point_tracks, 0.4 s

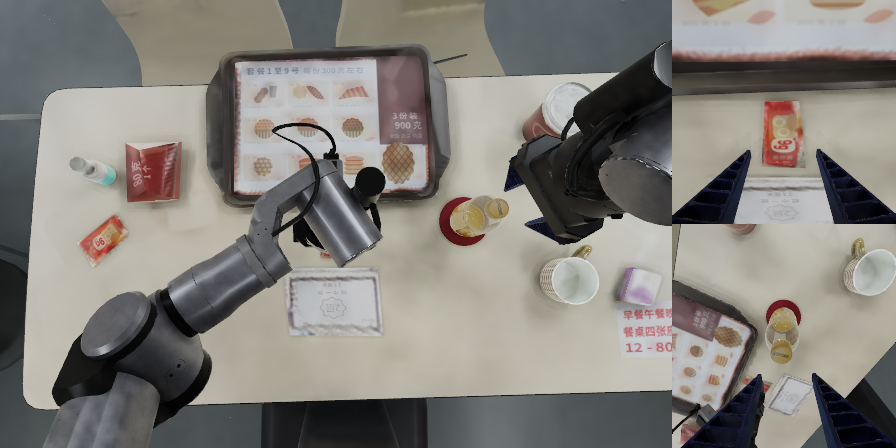R 246 -25 616, 0 9 100, 49 87 -8, 51. L -3 23 834, 1 9 100, 100 -3 0, 66. Camera 860, 0 -10 -100
0: (565.7, 190.0, 0.496)
1: (507.4, 181.7, 0.619)
2: (535.5, 228.3, 0.613)
10: (333.5, 231.8, 0.714)
11: (358.3, 236.2, 0.834)
12: (310.1, 237.4, 0.834)

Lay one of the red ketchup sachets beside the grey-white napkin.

0: (565.6, 190.1, 0.496)
1: (507.3, 181.6, 0.619)
2: (535.4, 228.2, 0.613)
10: (333.6, 233.0, 0.723)
11: (358.0, 237.3, 0.842)
12: (310.8, 238.5, 0.843)
